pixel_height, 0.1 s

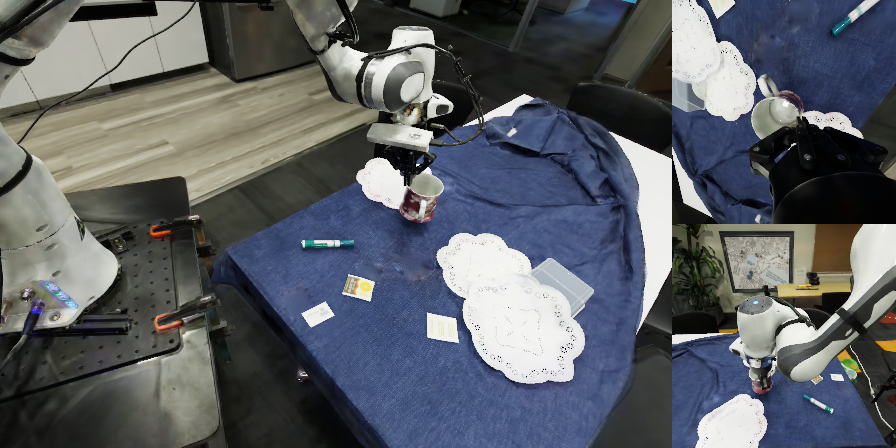R 230 547 697, 19 98 -10, -84 21 50, 5. Camera 677, 6 72 69, 100 -9 0

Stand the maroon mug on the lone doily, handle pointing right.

R408167138499480501495
